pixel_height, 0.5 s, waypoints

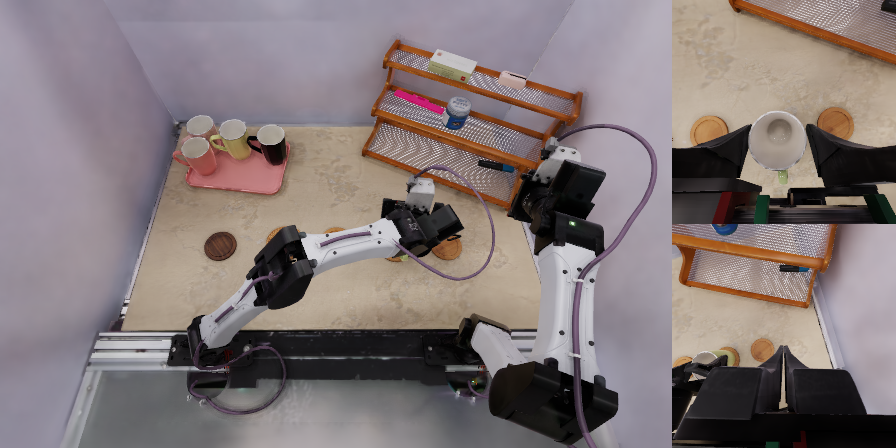R 409 614 393, 21 59 78, 96 0 -27, 0. L 183 748 410, 8 61 79, 99 0 -10, 85. Camera 851, 0 88 48, 100 0 0

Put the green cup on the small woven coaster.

R517202237500500500500 L403225133498500502501
